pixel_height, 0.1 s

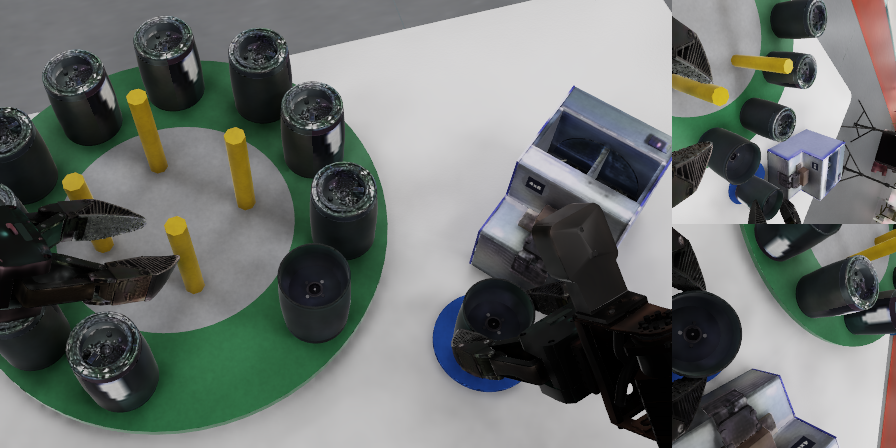R 151 766 336, -35 77 53, 86 3 52, 69. L -159 668 365, 73 55 41, 61 -23 -76, 56. Camera 838, 0 87 50, 100 0 0

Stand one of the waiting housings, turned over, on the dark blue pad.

R488316070502499497477 L149244164506506510499
